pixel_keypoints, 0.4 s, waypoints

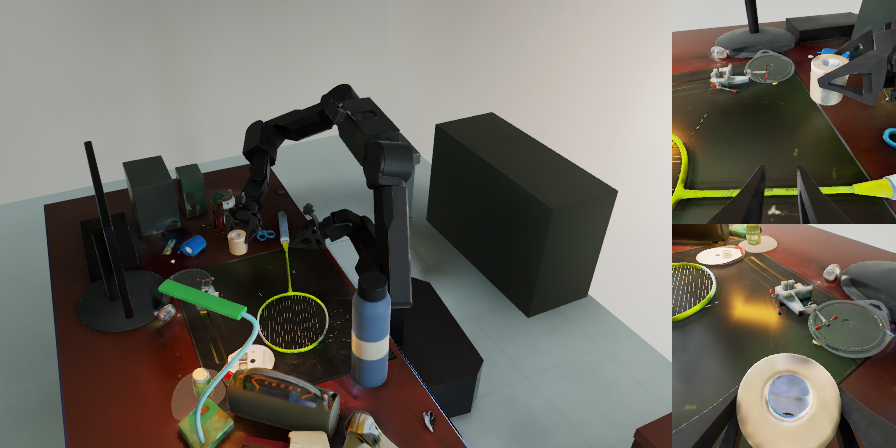R -315 46 2003, -23 83 -51, -97 -16 18, 57. L -129 55 1944, -92 37 13, -10 -55 83, 22. Base. Camera 1252, 0 -83 -56

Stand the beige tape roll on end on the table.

R419485504413530502403528499 L494506500458520502459535498 B500500500
